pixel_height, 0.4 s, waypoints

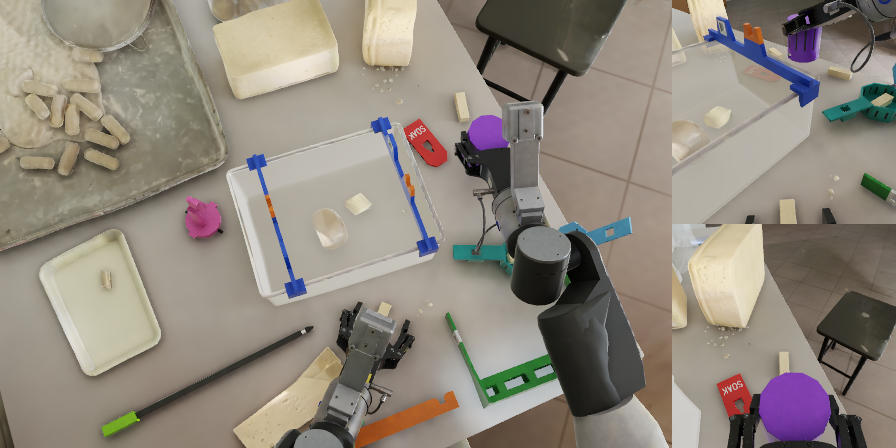R 220 869 432, -6 50 86, 100 0 8, 60. L 64 952 184, 33 56 76, 92 0 -39, 65. Camera 968, 0 94 33, 100 0 0

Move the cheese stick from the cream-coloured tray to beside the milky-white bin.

R483137107499499506490 L379322029500500499505
